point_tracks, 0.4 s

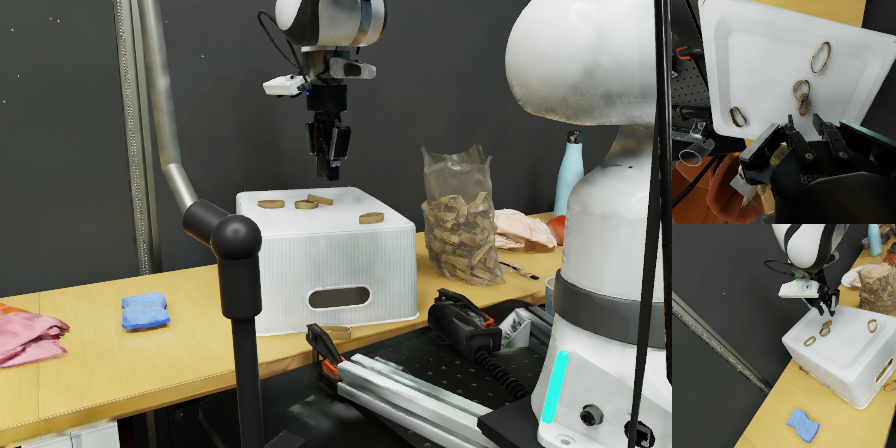R -15 -97 996, 1 97 25, -45 -22 86, 40. Camera 372, 0 -97 -25
0: (327.0, 107.7, 0.965)
1: (335.0, 175.0, 0.970)
2: (321.1, 170.6, 1.022)

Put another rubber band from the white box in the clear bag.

0: (322.5, 134.7, 0.984)
1: (329.2, 200.7, 0.987)
2: (316.8, 195.2, 1.040)
